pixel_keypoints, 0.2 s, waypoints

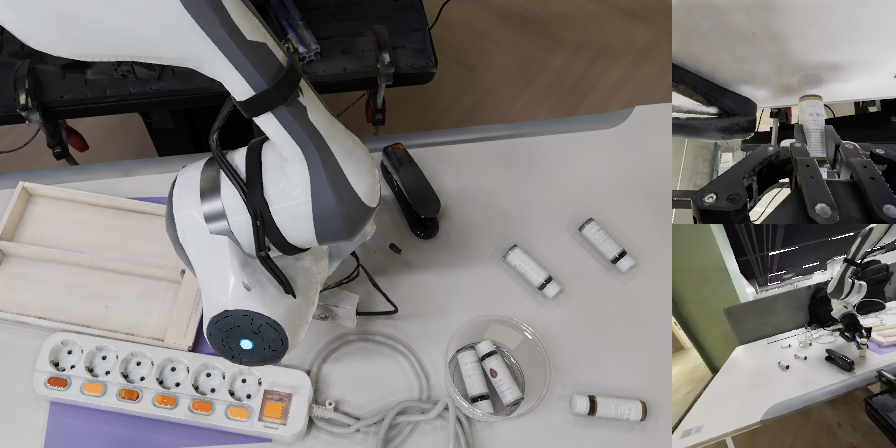R -12 -58 845, 18 -44 88, -98 -19 10, 23. Camera 788, 0 -45 -89

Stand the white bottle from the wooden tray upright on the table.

R468502501497442502481438499
